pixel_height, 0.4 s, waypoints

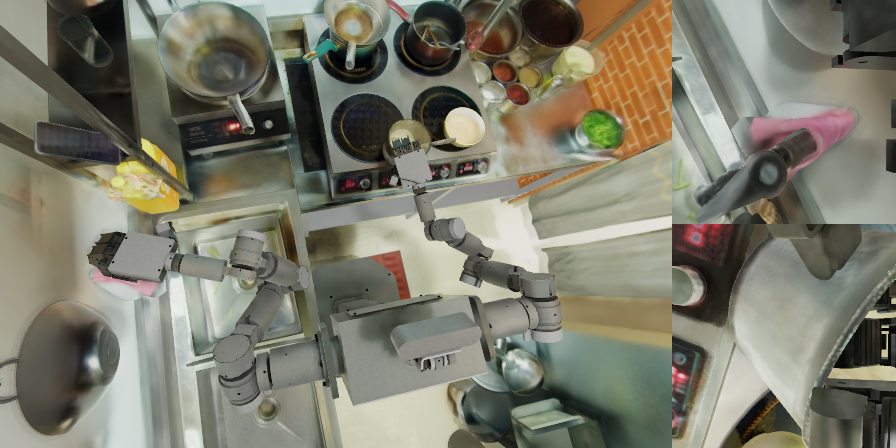R 328 981 458, 9 86 50, -14 50 -85, 0, tips -63 -86 117, -60 -94 118, -32 -99 104, -6 -89 62. L -413 819 80, -17 98 -4, -95 -18 -25, 93, tips -61 62 142, -79 165 130, -57 192 129, -11 105 32. Camera 1399, 10 97 21, 100 -10 0

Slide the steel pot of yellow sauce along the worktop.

R396159419500516501500t500500500i500500500m500500500r500500501 L141258581500500500500t500500500i500500500m500499500r500500500
